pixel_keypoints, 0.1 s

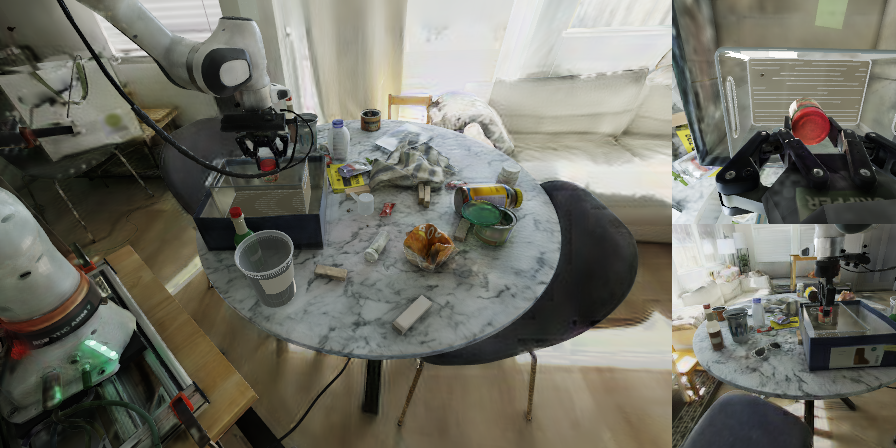R -187 -161 845, 4 74 67, -100 1 5, 45. Camera 576, -6 -73 -68

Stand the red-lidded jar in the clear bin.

R430372544444428542435429540
